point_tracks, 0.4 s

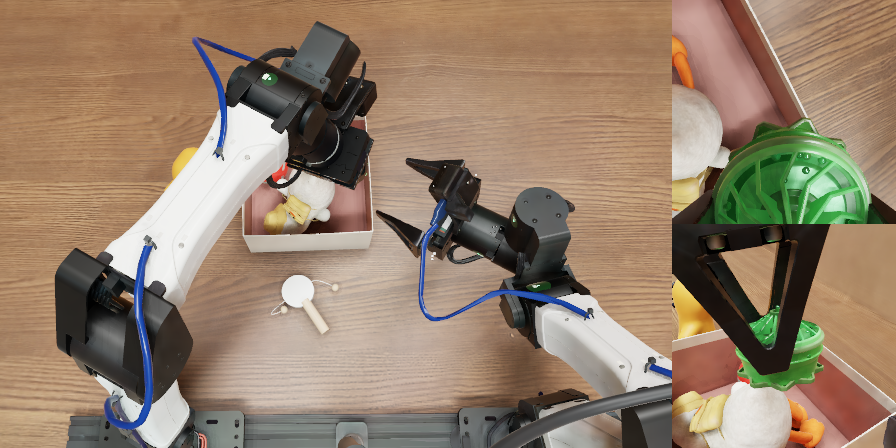R 83 -44 762, -84 -44 31, 51 -84 17, 77. L 11 -77 775, 32 18 93, 87 32 -37, 50. Camera 895, 1 -31 -95
0: (484.4, 231.8, 0.724)
1: (381.4, 222.1, 0.753)
2: (417.9, 160.0, 0.770)
10: (311.7, 137.2, 0.664)
11: (367.9, 174.0, 0.763)
12: (321.4, 158.9, 0.788)

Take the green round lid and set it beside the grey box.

0: (478.1, 228.8, 0.725)
1: (375.4, 219.0, 0.754)
2: (412.3, 156.7, 0.770)
10: (311.9, 137.9, 0.665)
11: (366.2, 174.0, 0.764)
12: (324.1, 160.3, 0.788)
